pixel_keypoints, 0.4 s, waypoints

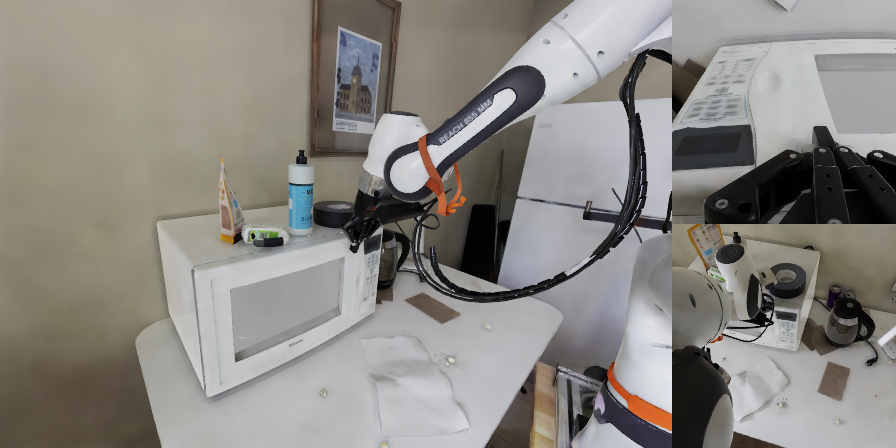R 48 63 731, -24 83 50, -77 16 -62, 0. Camera 544, 4 -96 -28

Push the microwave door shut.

R526472528513527526509529533
